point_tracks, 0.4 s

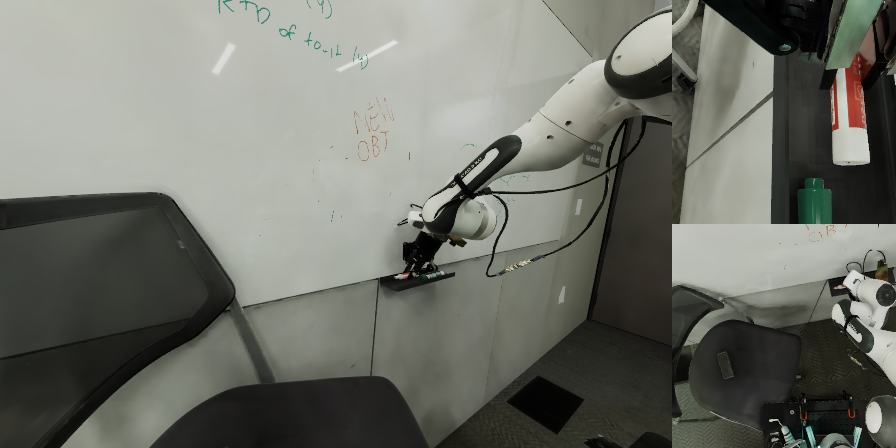R 235 161 877, -32 82 48, -49 -58 65, 18. Camera 408, 6 -99 -15
0: (426.4, 245.0, 0.819)
1: (412.5, 278.0, 0.865)
2: (404.7, 269.9, 0.889)

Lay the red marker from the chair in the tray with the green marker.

0: (422.8, 248.9, 0.831)
1: (407.5, 278.9, 0.885)
2: (403.6, 274.5, 0.898)
